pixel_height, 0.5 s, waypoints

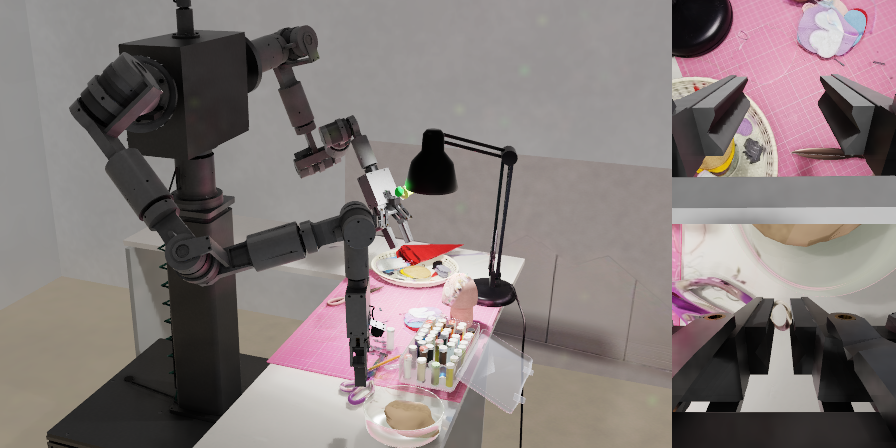R 51 834 1379, 5 100 0, -12 0 -99, 11. L 176 769 1966, 37 84 -39, -72 0 -69, 49. Camera 922, 0 34 94, 100 0 0

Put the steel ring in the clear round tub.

R380402042500539501496 L400242151501500500502
